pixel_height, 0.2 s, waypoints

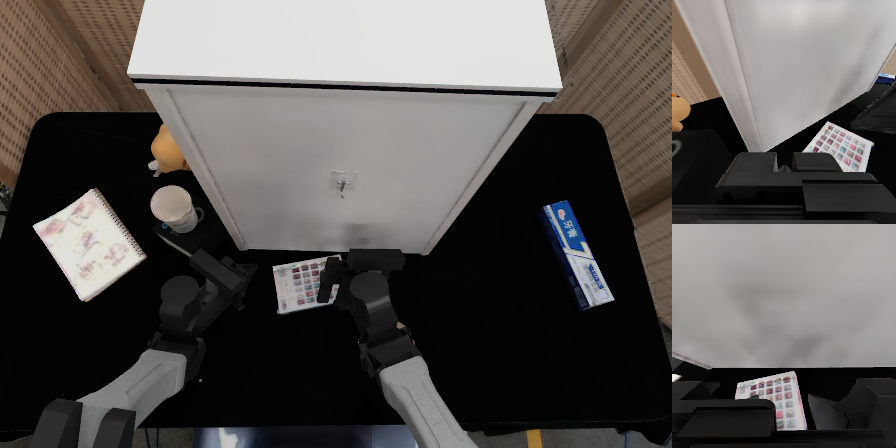R 30 835 216, -25 53 81, 95 30 10, 74. L -146 857 236, 55 33 77, 81 1 -58, 0. Camera 906, 2 93 36, 100 -3 0

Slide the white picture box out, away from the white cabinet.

R338277058498501501500 L256270038499501500500
